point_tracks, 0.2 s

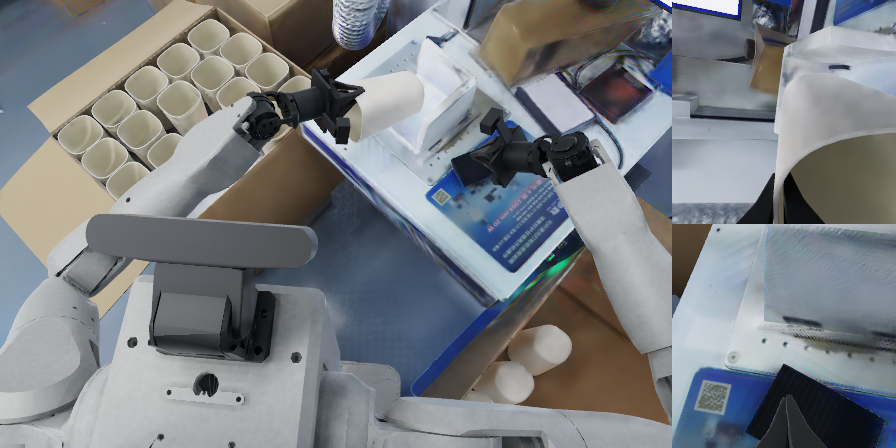R 286 -140 968, -53 -15 83, 61 -74 26, 0. L 44 -258 924, 87 -32 38, -11 62 77, 4. Camera 950, -4 -38 -93
0: (526.8, 157.4, 0.868)
1: (473.1, 159.1, 0.965)
2: (478.4, 152.2, 0.970)
10: (303.7, 105.7, 0.878)
11: (357.9, 97.2, 0.933)
12: (359.7, 87.0, 0.914)

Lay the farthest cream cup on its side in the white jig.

0: (527.8, 158.0, 0.872)
1: (475.8, 159.8, 0.972)
2: (481.2, 153.0, 0.977)
10: (322.3, 115.2, 0.885)
11: (373.3, 100.3, 0.938)
12: (374.9, 92.2, 0.922)
